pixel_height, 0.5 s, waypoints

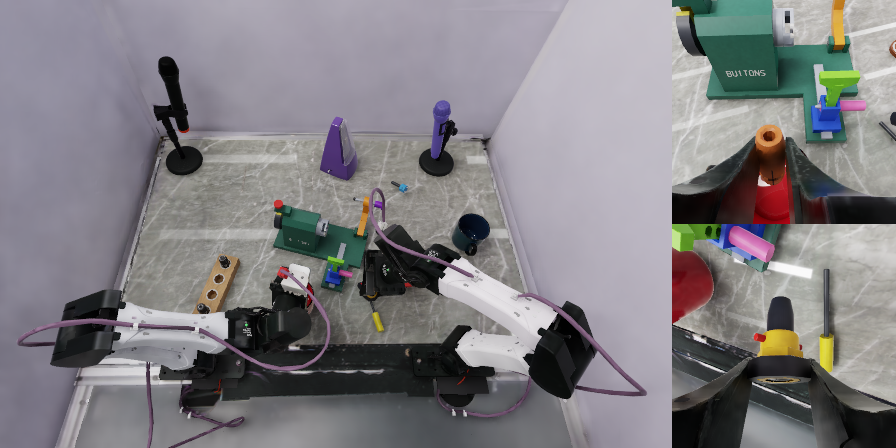R 116 859 322, -38 89 26, 93 35 13, 46. L -62 824 329, 23 24 94, 97 4 -25, 22. Camera 978, 3 86 51, 100 -3 0

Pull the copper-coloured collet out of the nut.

R369267133548464510454 L299280154500500500478
